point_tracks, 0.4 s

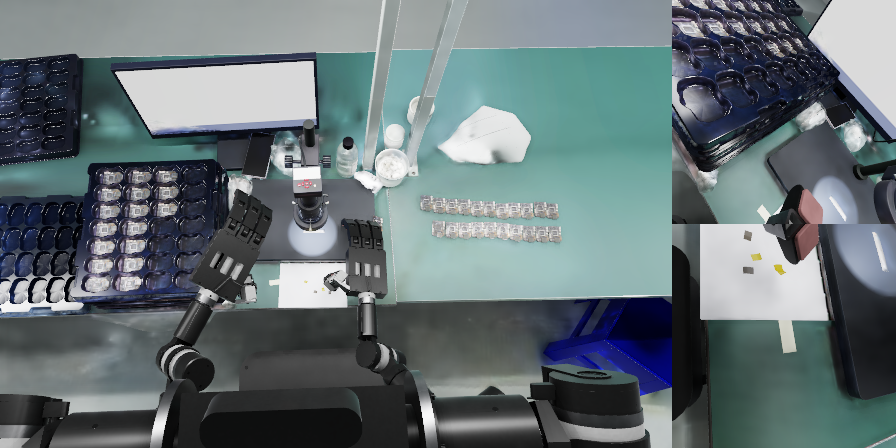R 13 131 1469, -81 -40 43, 57 -36 74, 117, tips -36 85 167, 68 209 226, 65 237 201, 67 256 168. L -241 80 1251, 66 0 75, 32 90 -29, 118, tips -31 -92 165, 54 -217 211, 51 -244 186, 49 -262 153. Camera 1466, 1 -34 -94
0: (374.6, 286.7, 1.417)
1: (326.9, 278.6, 1.419)
2: (353.1, 258.9, 1.520)
3: (-0.036, 0.085, 0.167)
4: (0.068, 0.209, 0.226)
5: (0.065, 0.237, 0.201)
6: (0.067, 0.256, 0.168)
10: (199.0, 258.1, 1.161)
11: (247.8, 281.3, 1.231)
12: (233.2, 231.0, 1.270)
13: (-0.031, -0.092, 0.165)
14: (0.054, -0.217, 0.211)
15: (0.051, -0.244, 0.186)
16: (0.049, -0.262, 0.153)

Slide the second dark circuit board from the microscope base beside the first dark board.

0: (378.1, 287.0, 1.417)
1: (330.4, 278.8, 1.419)
2: (356.4, 259.1, 1.520)
10: (199.0, 258.2, 1.161)
11: (247.8, 281.3, 1.231)
12: (233.2, 231.1, 1.270)
